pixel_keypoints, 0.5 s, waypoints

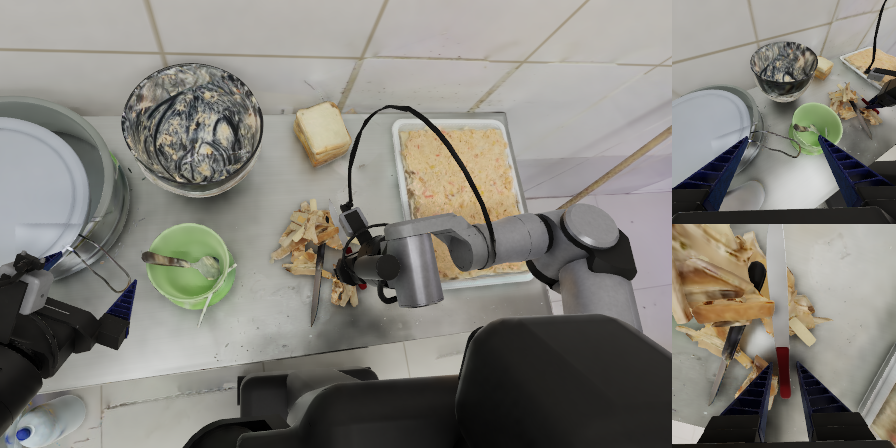R 36 82 874, -30 5 95, 87 -39 30, 36. L -327 64 569, 16 -58 80, 92 38 9, 103. Camera 860, 21 -24 -95

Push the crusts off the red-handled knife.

R545580498510583497534564499
